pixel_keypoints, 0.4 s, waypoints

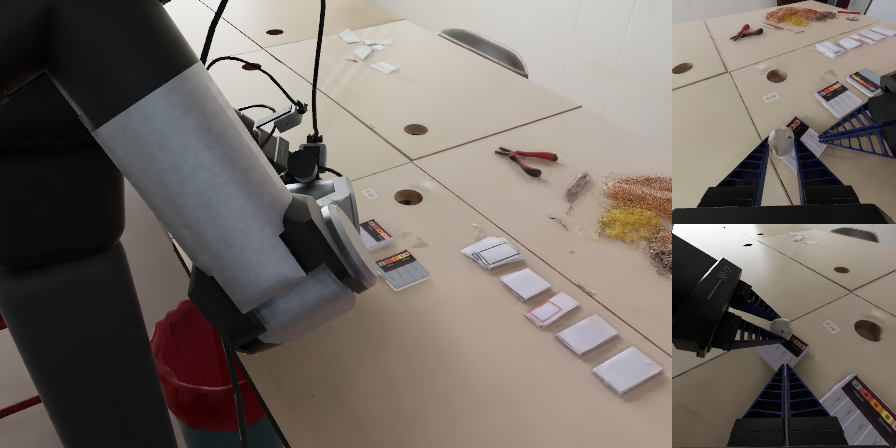R -31 -18 1035, 0 -6 100, 100 0 0, 5. L -36 -62 1081, 83 45 34, 0 60 -80, 34. Camera 623, 0 -80 -60

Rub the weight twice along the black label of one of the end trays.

R479497500476495500487495500 L426409495483467501483448491
